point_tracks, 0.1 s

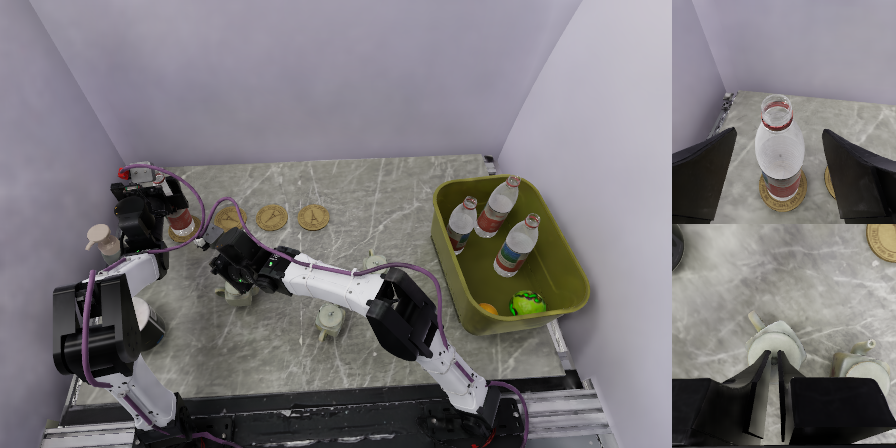R -243 128 938, -65 9 75, 48 -73 50, 7. L -431 -91 970, -20 -79 58, 98 -16 12, 84. Camera 955, 0 -57 -82
0: (258.7, 279.6, 0.848)
1: (229.3, 283.3, 0.931)
2: (236.4, 274.0, 0.945)
10: (155.8, 225.6, 0.901)
11: (180.6, 183.2, 0.976)
12: (136.4, 189.7, 0.964)

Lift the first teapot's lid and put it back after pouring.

0: (258.9, 281.3, 0.854)
1: (230.4, 283.6, 0.939)
2: (235.7, 276.6, 0.949)
10: (150.4, 222.1, 0.868)
11: (177.3, 179.6, 0.946)
12: (131.3, 186.3, 0.934)
